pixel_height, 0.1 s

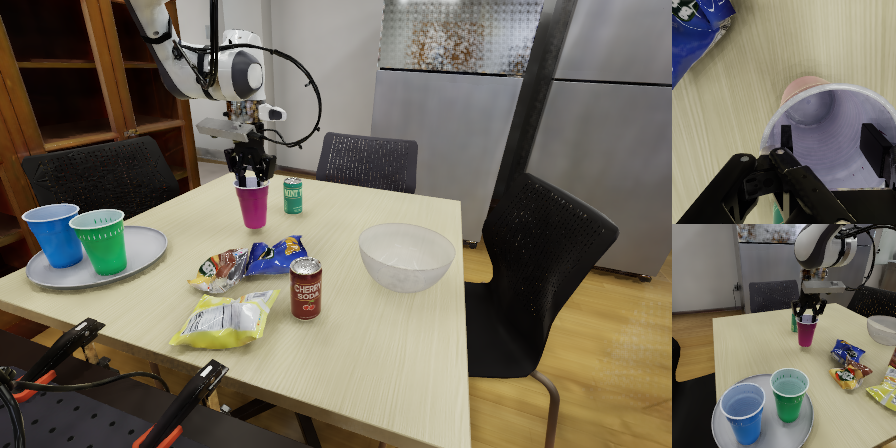R -202 293 799, 0 100 1, -90 -1 43, 53. Camera 420, 2 43 90, 100 -4 0

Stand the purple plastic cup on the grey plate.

R250184142498500499501
